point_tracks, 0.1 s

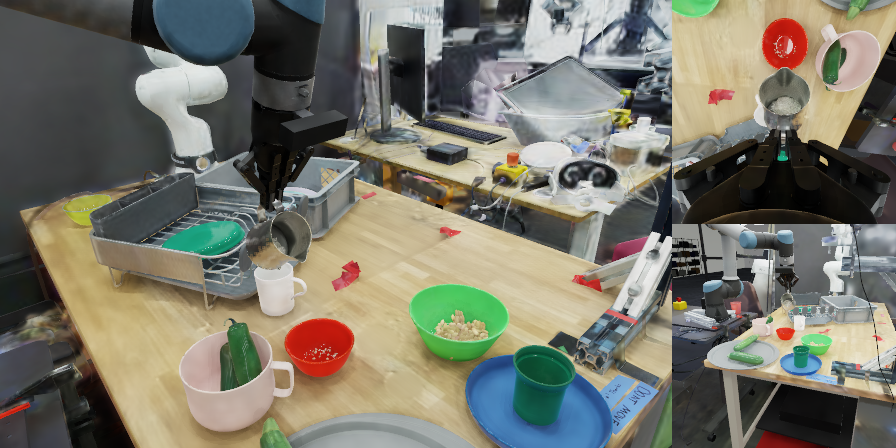R -96 -39 684, -17 78 60, -71 33 -63, 5. Camera 521, -5 -90 -42
0: (279.2, 124.2, 0.612)
1: (278.1, 195.2, 0.692)
2: (264.6, 200.3, 0.676)

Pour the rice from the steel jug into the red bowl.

0: (284.7, 134.8, 0.610)
1: (279.2, 202.9, 0.692)
2: (268.5, 207.2, 0.680)
